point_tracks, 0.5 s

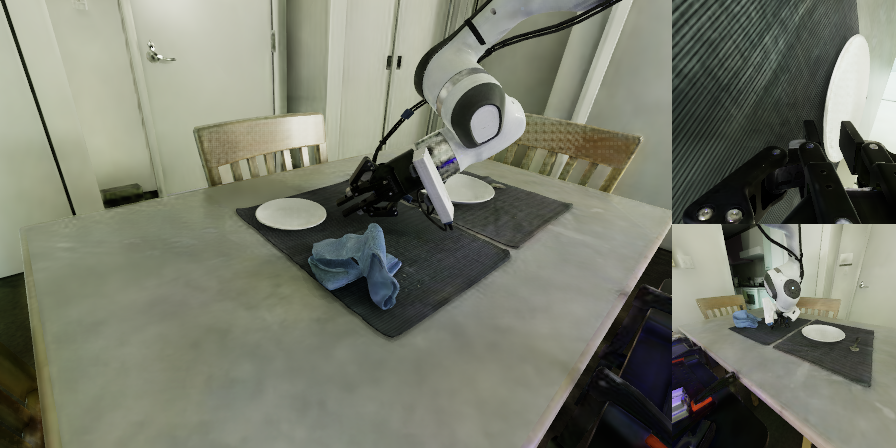R 19 -35 676, -87 46 20, -50 -76 -42, 22. Camera 320, 6 -88 -47
0: (400.4, 176.9, 0.651)
1: (350.6, 214.6, 0.684)
2: (340.2, 197.9, 0.667)

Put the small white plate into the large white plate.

0: (400.9, 176.8, 0.653)
1: (351.3, 214.5, 0.686)
2: (340.9, 198.0, 0.668)
